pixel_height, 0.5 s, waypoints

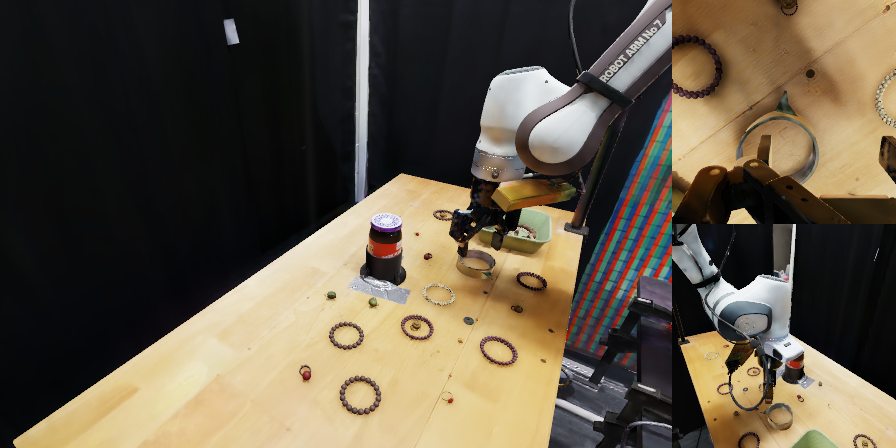R 294 406 593, 0 100 -1, -95 0 -30, 80. Camera 484, 0 50 87, 100 1 0

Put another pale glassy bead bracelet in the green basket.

R445278042502501500499
